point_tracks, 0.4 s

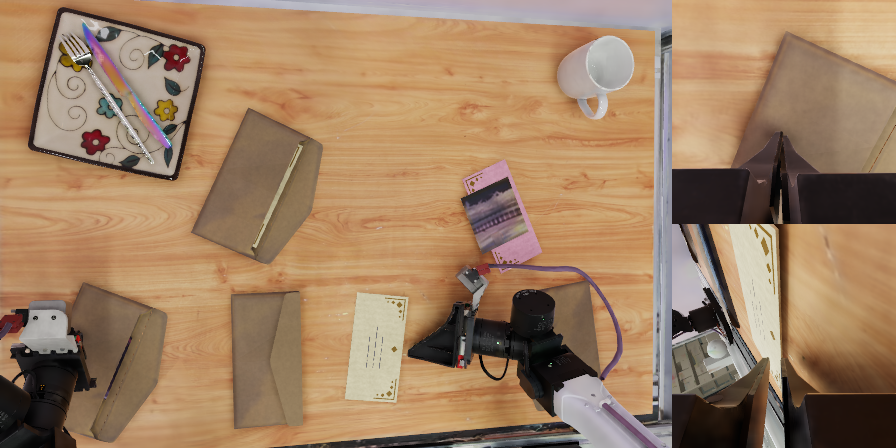R 134 206 881, -94 -9 33, 32 4 95, 11. L -379 165 776, -13 -62 77, 99 -1 16, 0. Camera 857, 18 2 -98
0: (492.1, 360.7, 0.842)
1: (415.2, 349.9, 0.866)
2: (418.6, 346.5, 0.896)
10: (53.6, 410.3, 0.683)
11: (83.7, 336.7, 0.778)
12: (69.0, 337.3, 0.774)

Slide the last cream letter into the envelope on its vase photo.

0: (471.1, 356.9, 0.852)
1: (396.5, 345.5, 0.883)
2: (399.2, 343.4, 0.902)
10: (55.9, 409.2, 0.693)
11: (85.4, 338.9, 0.790)
12: (71.1, 339.7, 0.787)
